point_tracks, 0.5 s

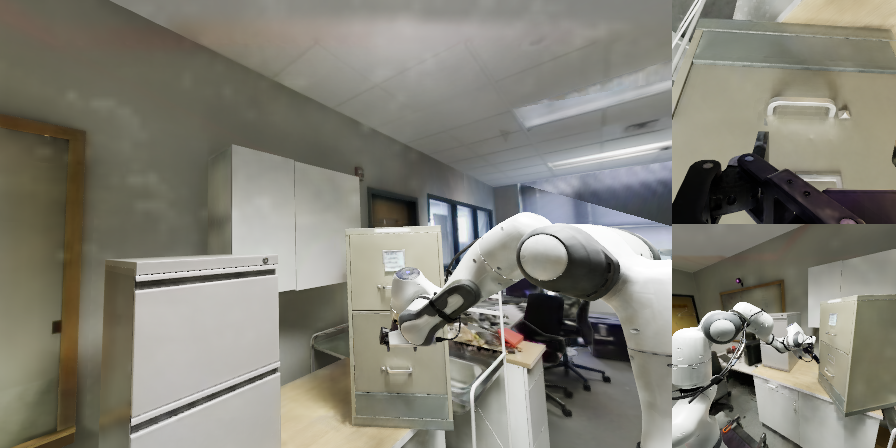R 227 440 944, 7 87 48, -100 3 7, 87. Camera 704, -3 -100 8
0: (403.1, 326.6, 0.886)
1: (416.9, 350.5, 0.940)
2: (385.6, 350.4, 0.948)

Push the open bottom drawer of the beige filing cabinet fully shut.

done
